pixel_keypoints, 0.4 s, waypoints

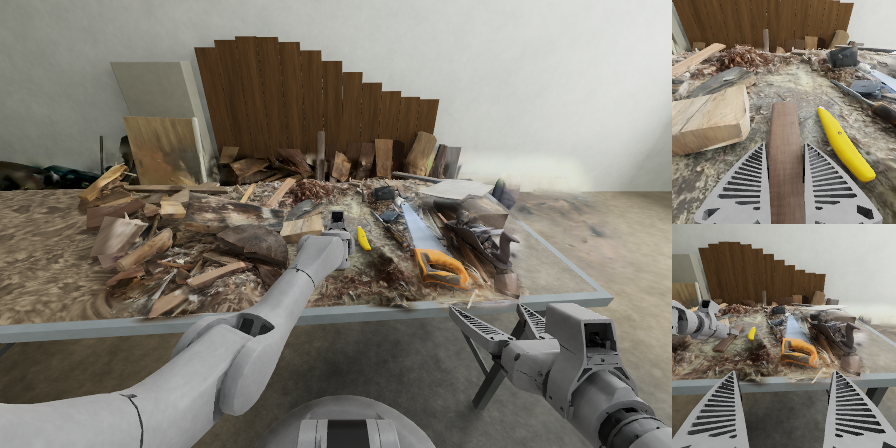R 283 163 507, -3 -18 98, 100 -2 3, 119. L 10 58 953, 4 1 100, 100 2 -4, 47. Base. Camera 605, 0 -83 -55

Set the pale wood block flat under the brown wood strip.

R673631625592624553644589624 L497497438504497446497496446 B500500500
